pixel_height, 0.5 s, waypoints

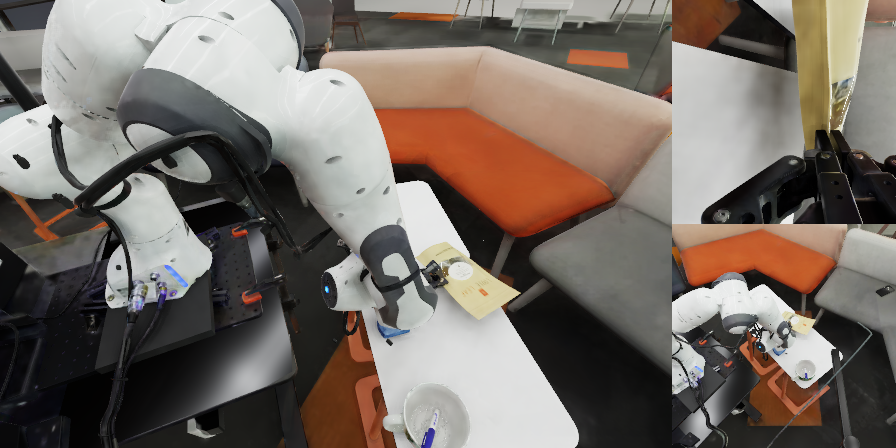R 225 656 453, 78 50 38, 45 -87 22, 6. Camera 738, -4 69 72, 100 6 0

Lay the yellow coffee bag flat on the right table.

R448330075501529500494
